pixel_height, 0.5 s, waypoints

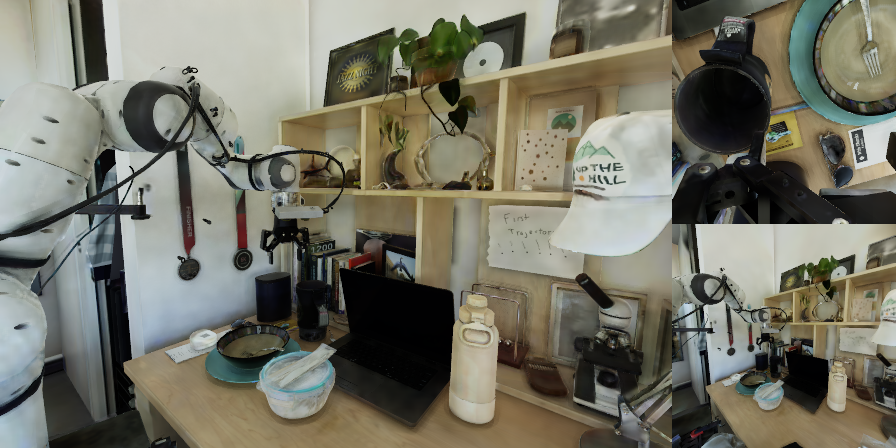R -153 239 972, -1 100 -1, -86 -1 -51, 88. Camera 504, 0 12 99, 100 0 0

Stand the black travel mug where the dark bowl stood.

done
